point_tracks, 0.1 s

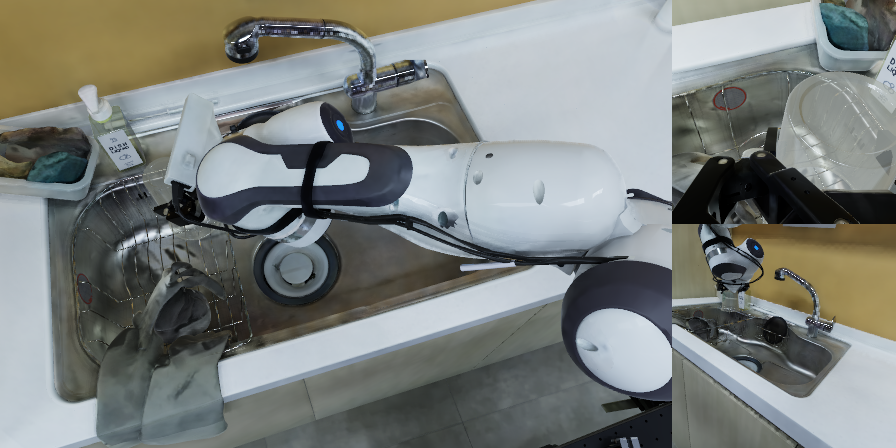R -275 -54 819, -81 19 55, 9 -89 44, 73. Camera 816, 0 -46 -89
0: (216.7, 172.5, 0.752)
1: (159.3, 216.2, 0.799)
2: (173.0, 166.6, 0.839)

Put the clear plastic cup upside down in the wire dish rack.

0: (172.6, 187.3, 0.786)
1: (116.3, 220.7, 0.833)
2: (138.3, 174.4, 0.875)
